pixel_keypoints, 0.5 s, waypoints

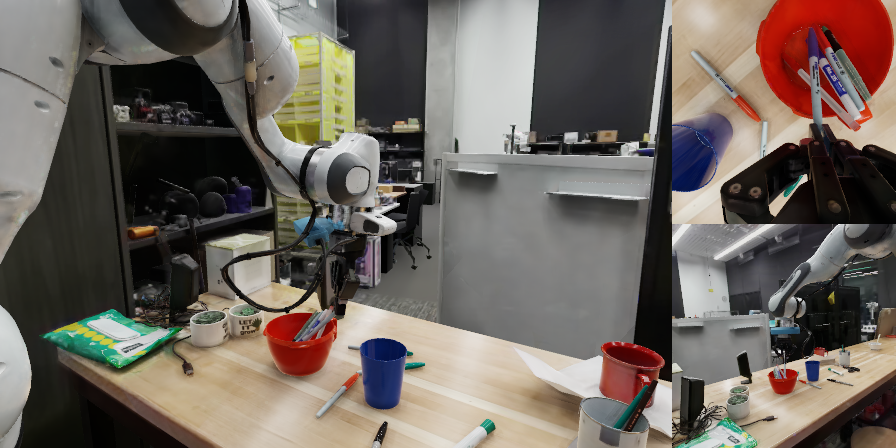R 7 169 820, -11 98 17, -27 -19 94, 7. Camera 437, 0 -98 -19

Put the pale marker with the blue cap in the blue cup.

R492439434506532455503528448
